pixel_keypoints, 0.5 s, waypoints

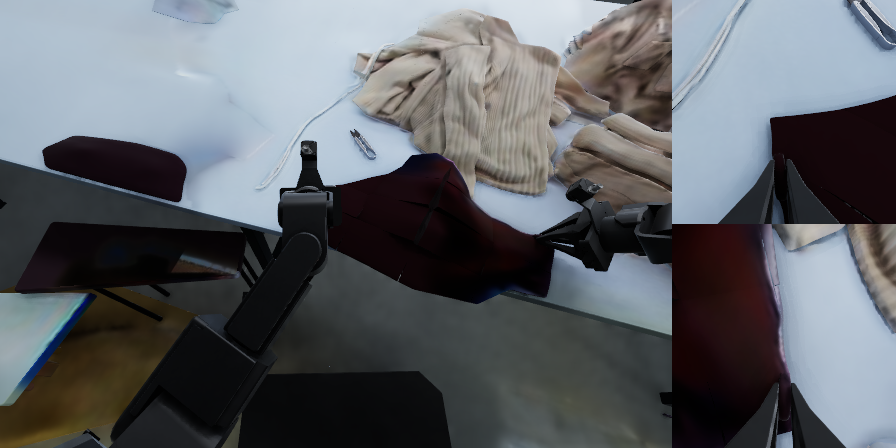R 385 27 548, -45 10 89, 64 -66 40, 9. L -43 -44 585, -1 -17 98, 100 -2 1, 9. Base. Camera 507, 0 -51 -86

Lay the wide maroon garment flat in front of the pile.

R795516502703540493714509512 L473479502492467502463468501 B500500500
